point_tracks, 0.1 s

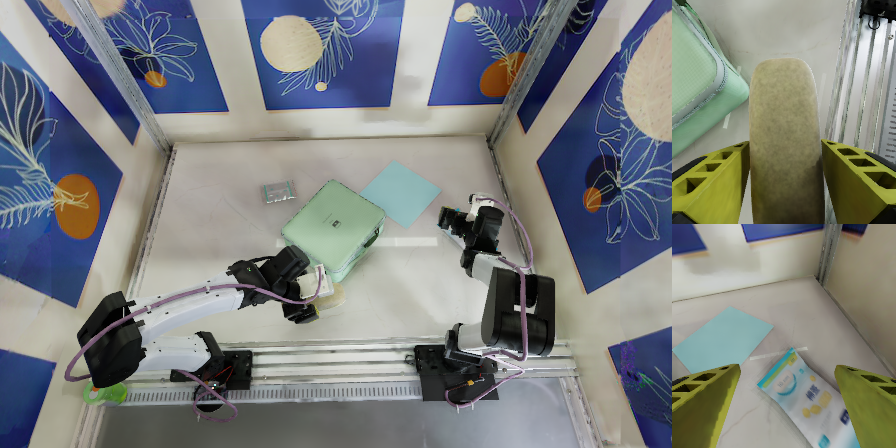R 367 -31 1018, 11 -51 85, 98 17 -2, 93. L -61 193 911, 49 36 79, 24 82 -51, 63. Camera 971, -2 -50 -86
0: (474.4, 235.9, 0.916)
1: (445.3, 209.7, 1.019)
2: (484.7, 216.6, 1.017)
10: (283.4, 290.2, 0.815)
11: (315.5, 315.6, 0.889)
12: (308.9, 285.2, 0.932)

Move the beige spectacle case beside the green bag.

10: (316.6, 278.3, 0.821)
11: (343.8, 292.8, 0.912)
12: (337.6, 278.4, 0.932)
